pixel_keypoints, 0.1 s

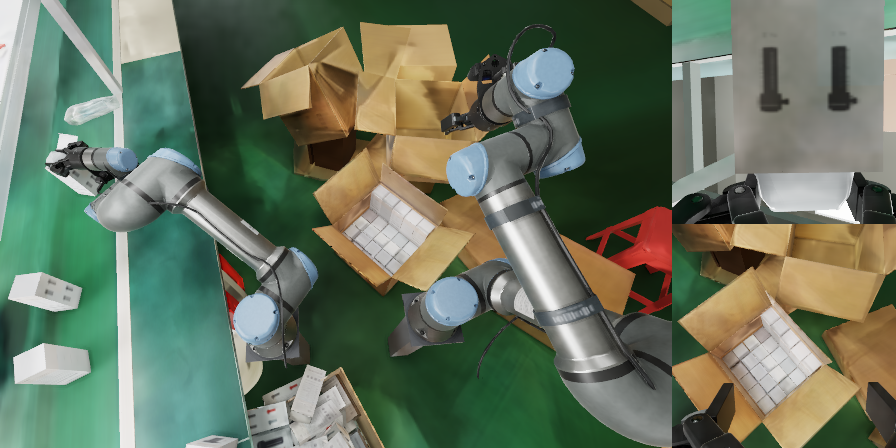R 320 -237 799, -1 -2 100, 99 -10 1, 87. L -970 -226 1102, -96 -6 27, -18 87 -46, 54. Camera 1029, -2 -46 -89

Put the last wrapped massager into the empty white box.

R650336500605362500649356500 L247403500218409507224396493
